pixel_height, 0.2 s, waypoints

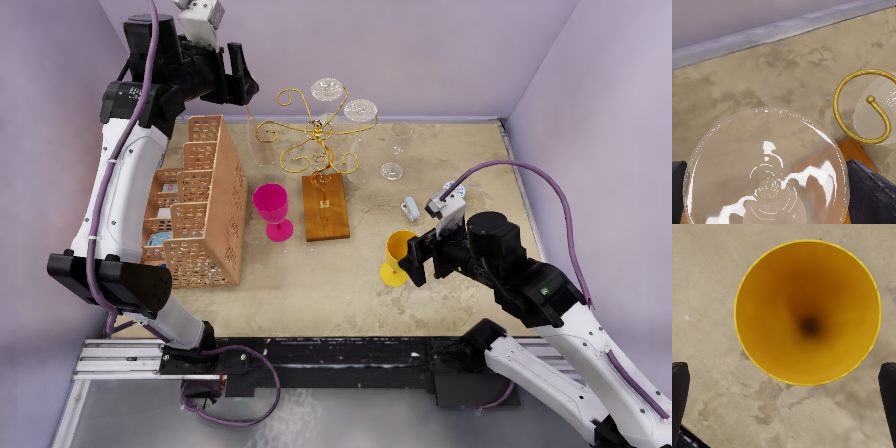R 173 641 291, -52 57 63, 81 10 58, 86. L -192 455 572, 38 36 85, 92 -11 -37, 70. Camera 859, 0 88 48, 100 0 0

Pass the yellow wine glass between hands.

R420253209500494493501 L239080398504497506483
